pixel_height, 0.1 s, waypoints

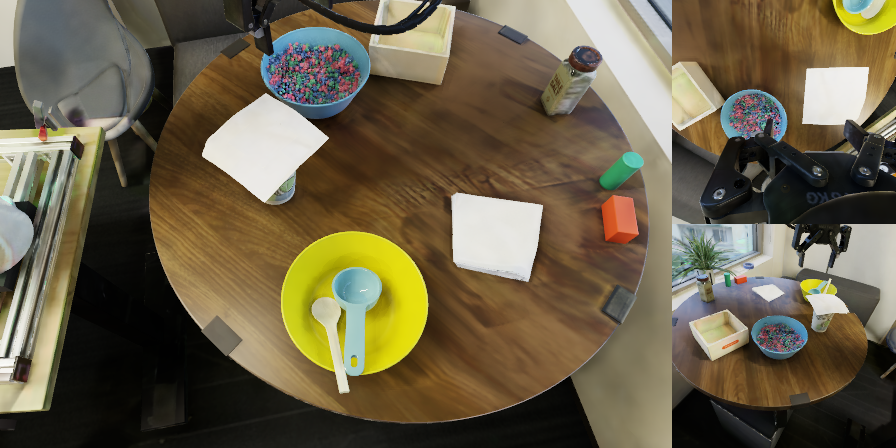R -43 324 407, 0 100 1, -66 0 -75, 88. Camera 563, 0 89 46, 100 0 0

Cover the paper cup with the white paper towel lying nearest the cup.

done
